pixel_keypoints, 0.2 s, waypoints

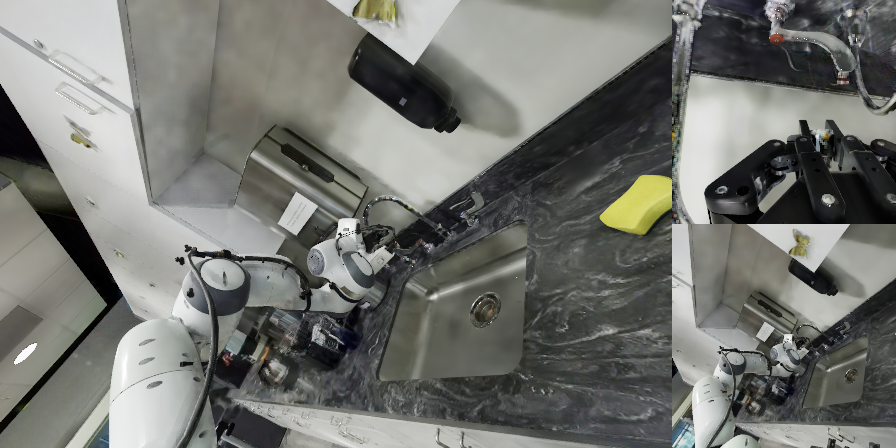R 154 40 1067, 60 -17 78, -51 67 54, 20. Camera 484, -84 -53 -13

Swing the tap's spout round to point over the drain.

R526533464549520470545525460
